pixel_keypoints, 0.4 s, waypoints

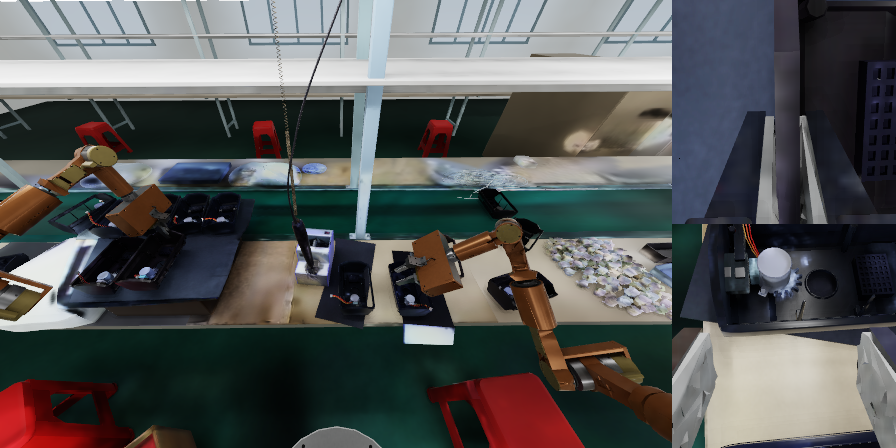R 190 153 630, -66 47 58, 9 -72 69, 34. L -574 34 729, 20 73 65, 1 66 -75, 3. Base. Camera 741, 0 -73 -69

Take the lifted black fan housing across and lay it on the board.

R632546558595581551591555556 L309481522335522524337518513 B500500500
